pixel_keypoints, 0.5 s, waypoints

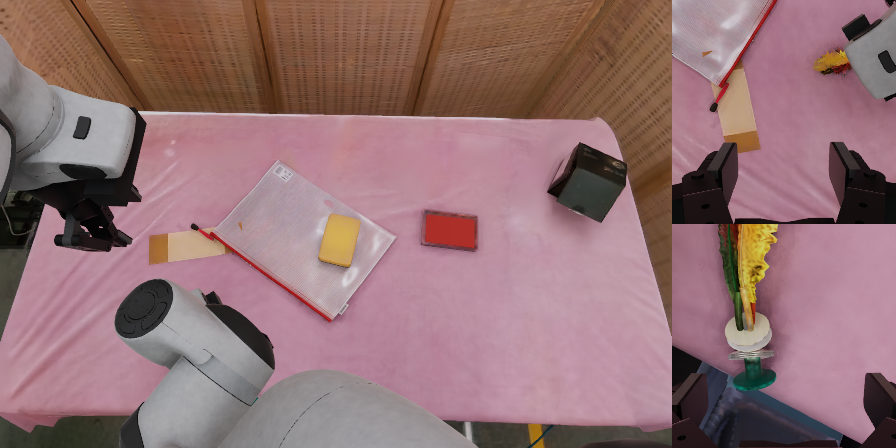R -169 262 703, 12 53 84, 84 -51 20, 85. L -266 -10 499, 0 37 93, -2 93 -37, 50. Camera 851, 1 -37 -93

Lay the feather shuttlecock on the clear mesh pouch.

R364713496368767492419709496 L229416500283530498295448502
